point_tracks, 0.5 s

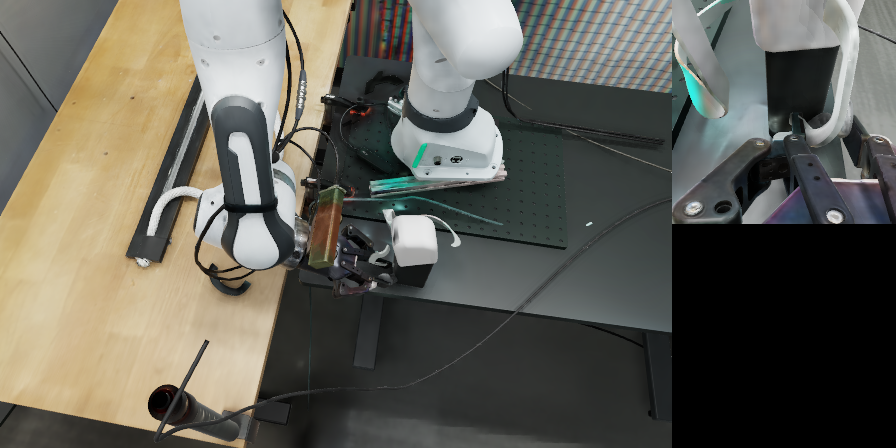R 86 90 901, 87 32 37, -13 88 -45, 35. Camera 887, 0 -45 -89
0: (324.8, 254.1, 0.857)
1: (384.6, 259.9, 0.914)
2: (381.9, 288.1, 0.889)

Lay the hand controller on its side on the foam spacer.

0: (303.5, 247.0, 0.842)
1: (364.1, 262.7, 0.892)
2: (362.8, 273.2, 0.883)
